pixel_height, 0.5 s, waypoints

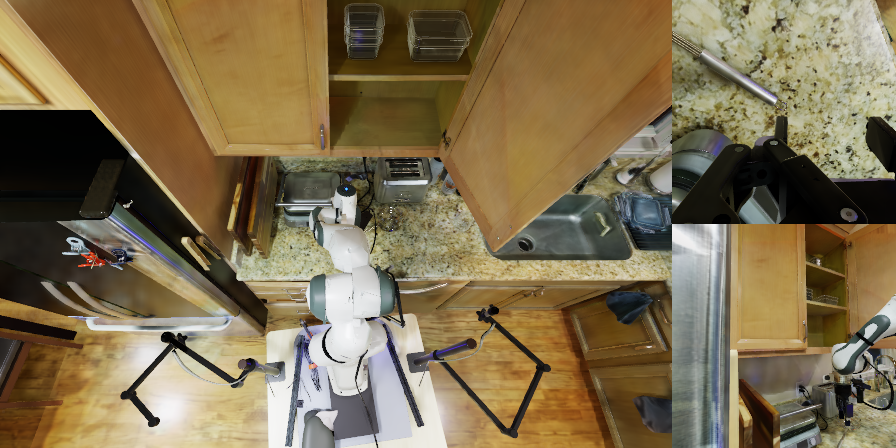R 19 1254 597, -5 100 -5, -51 -7 -86, 57. Camera 1436, 0 89 47, 100 0 0

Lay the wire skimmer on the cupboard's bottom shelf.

R354229120507403488493
